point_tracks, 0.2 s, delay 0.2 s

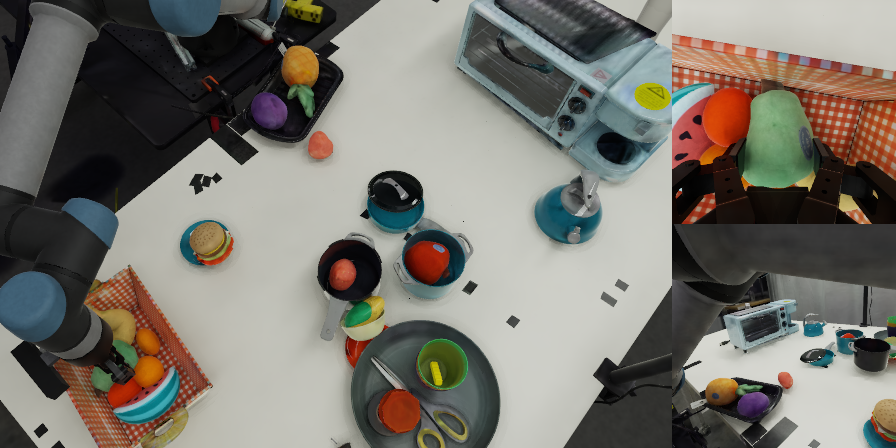R -371 227 909, 0 46 89, -73 -60 31, 54. Camera 971, 0 -46 -89
0: (85.6, 340.2, 0.803)
1: (128.5, 374.5, 0.898)
2: (101.8, 344.5, 0.921)

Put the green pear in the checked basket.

0: (85.6, 340.1, 0.802)
1: (132.5, 379.1, 0.894)
2: (97.9, 340.2, 0.924)
